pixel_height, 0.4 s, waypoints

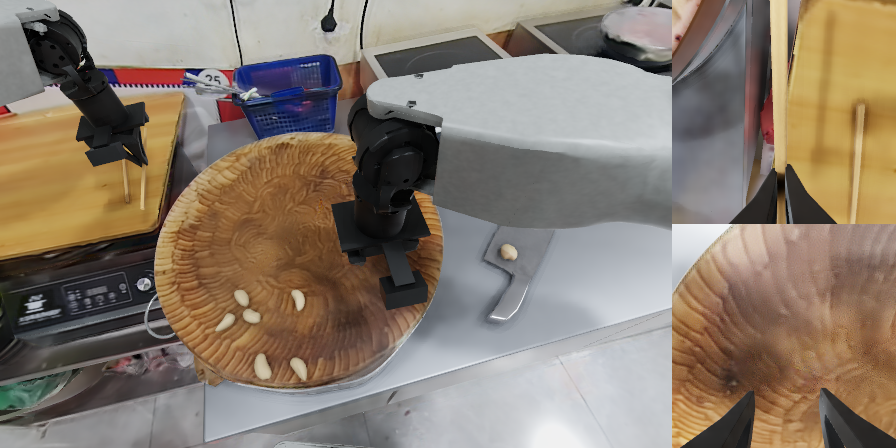R 32 378 214, -1 100 3, -98 -1 -19, 39. L -391 378 434, -1 100 -1, -94 -1 -34, 5. Camera 555, -5 81 58, 100 6 0

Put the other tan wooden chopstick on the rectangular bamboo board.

R312280174501479502501 L101157156500488499495
